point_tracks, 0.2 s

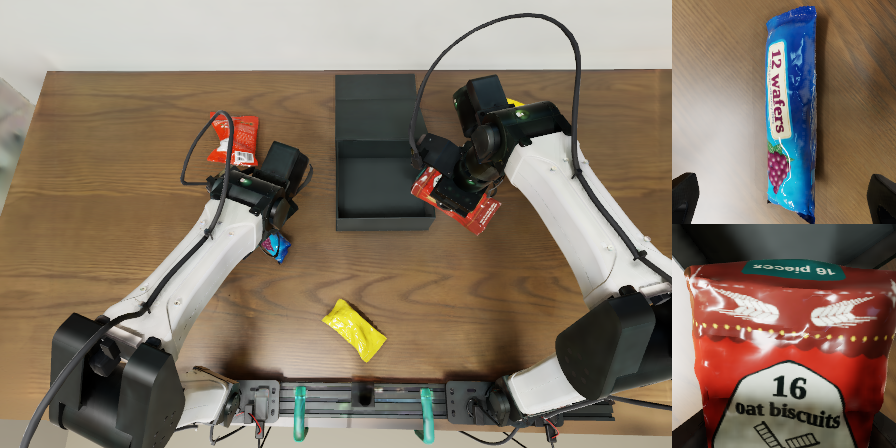R 205 -57 687, -5 21 98, 55 -81 21, 56. L -149 -5 716, -28 5 96, 69 -69 24, 81. Camera 794, -2 -34 -94
0: (478.4, 168.0, 0.570)
1: (440.3, 209.0, 0.680)
2: (461.0, 175.1, 0.695)
10: (262.4, 216.8, 0.601)
11: (275.7, 203.1, 0.728)
12: (235.6, 240.4, 0.703)

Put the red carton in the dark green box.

0: (464.3, 146.8, 0.563)
1: (429.3, 187.8, 0.675)
2: (443.7, 152.8, 0.687)
10: (262.3, 215.9, 0.600)
11: (275.1, 201.8, 0.727)
12: (235.2, 239.1, 0.703)
